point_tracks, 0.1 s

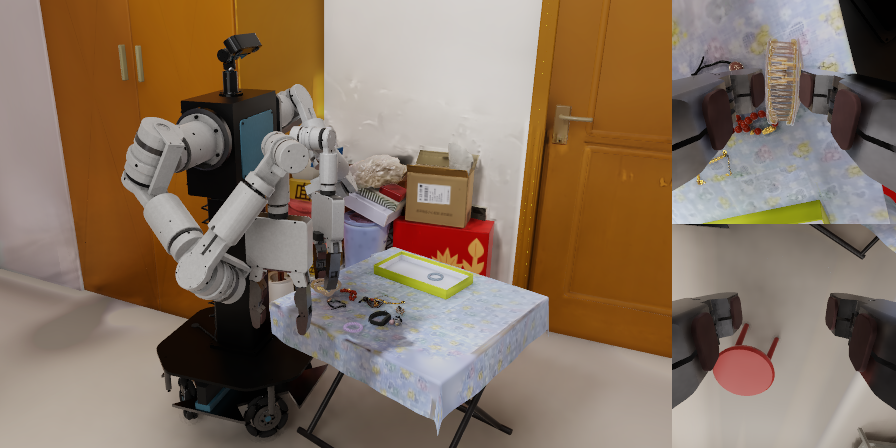R -134 247 1543, 0 94 34, 95 11 -29, 101. L -32 186 1943, -2 98 21, -40 -20 90, 50. Camera 873, 0 -94 -34
0: (279.8, 280.1, 1.503)
1: (258.6, 321.0, 1.561)
2: (304.3, 328.5, 1.526)
10: (326.4, 246.5, 1.918)
11: (321.4, 281.0, 1.974)
12: (330.0, 287.5, 1.912)

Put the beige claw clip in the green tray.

0: (279.8, 280.0, 1.503)
1: (258.7, 320.9, 1.561)
2: (304.4, 328.4, 1.526)
10: (326.4, 246.5, 1.918)
11: (322.4, 281.8, 1.967)
12: (328.9, 286.7, 1.919)
